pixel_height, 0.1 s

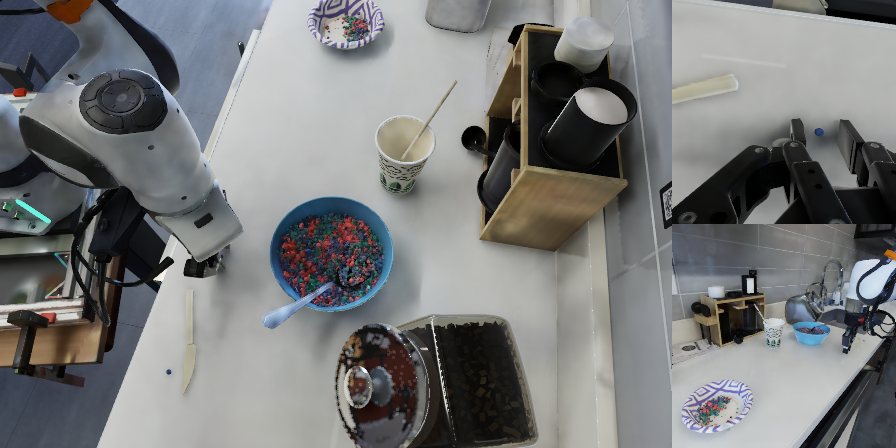R -188 638 267, 0 100 -1, 11 0 99, 31. Camera 651, -1 90 45, 100 1 0

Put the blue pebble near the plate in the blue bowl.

R219254012500500500496
